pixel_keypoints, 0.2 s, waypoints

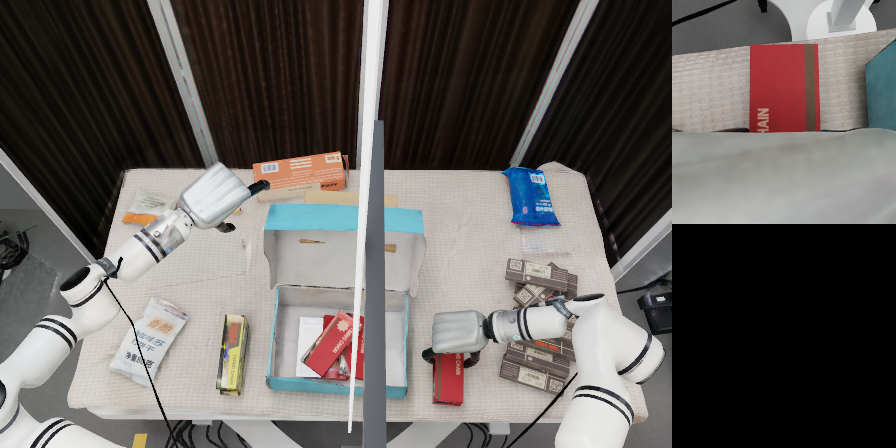R 232 280 1168, -2 84 54, -99 -9 10, 55, tips -20 84 128, -34 129 144, -31 76 88, -43 78 70, -59 76 60. L -161 -31 1042, 43 20 88, 66 -73 -15, 86, tips 2 73 139, 15 144 149, 19 75 87, 34 77 76, 49 78 63. Camera 1200, -1 -49 -87

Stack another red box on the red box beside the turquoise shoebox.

R621641505625709505600705503t500500500i500500500m500500500 L371449500432440500393508500t500500500i500500500m500500500
